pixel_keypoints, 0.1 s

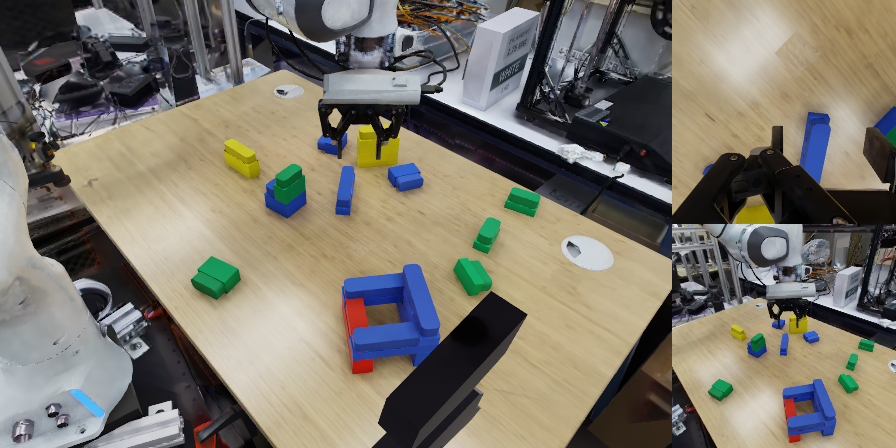R 40 -126 782, -1 73 69, -100 -2 0, 62. Camera 624, 0 -74 -68

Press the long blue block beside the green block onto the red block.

R523300572544390561498388566
